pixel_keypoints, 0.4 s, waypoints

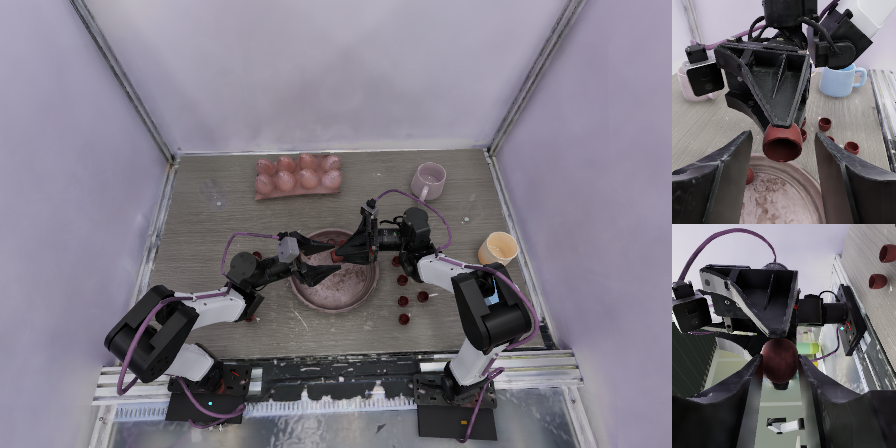R 12 71 867, -100 1 1, 2 50 87, 30. L -10 77 855, 95 -32 -2, 27 83 -49, 53. Camera 1002, 0 -50 -86

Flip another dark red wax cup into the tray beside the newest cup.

R563536492513537520515546509 L432581476485575503477541502
